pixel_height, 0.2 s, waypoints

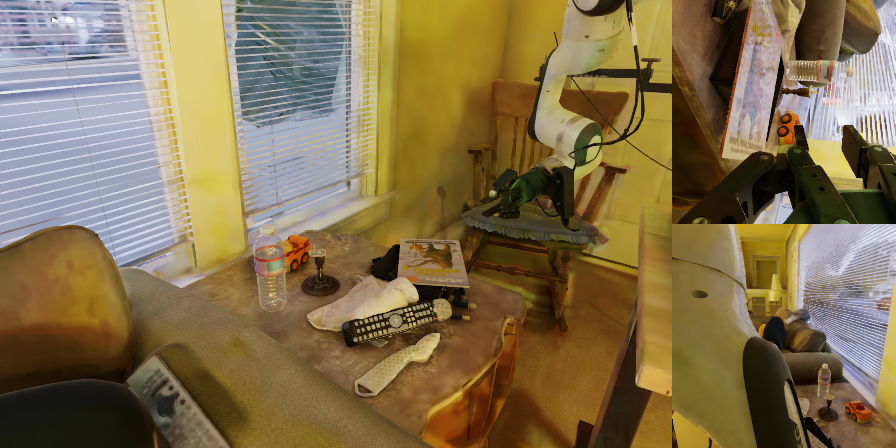R 368 386 969, -89 27 -38, -25 -96 -10, 32. Camera 544, -1 40 91, 100 1 0

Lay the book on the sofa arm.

R478219120495502513499
